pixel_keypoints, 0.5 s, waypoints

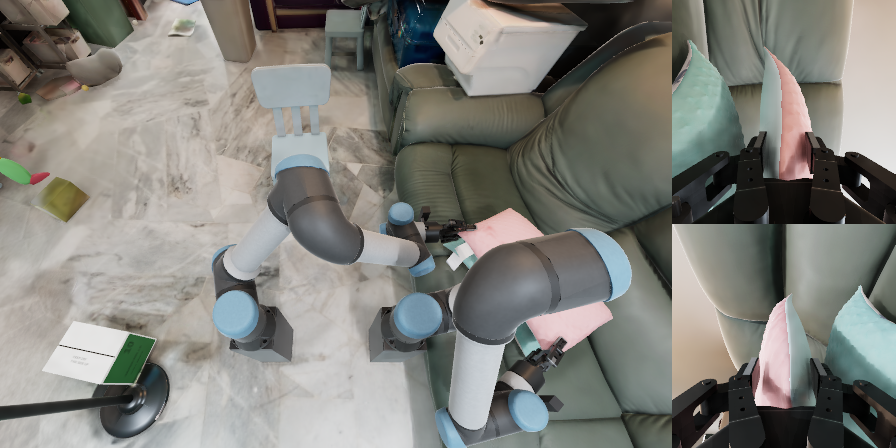R 604 334 821, 79 -53 31, 0 50 86, 44. L 454 23 1010, 100 -4 -6, -7 -49 -87, 33. Camera 1494, 0 -49 -87

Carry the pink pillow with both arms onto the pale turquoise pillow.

R689724512717679532711681491 L596514511632511525631514496
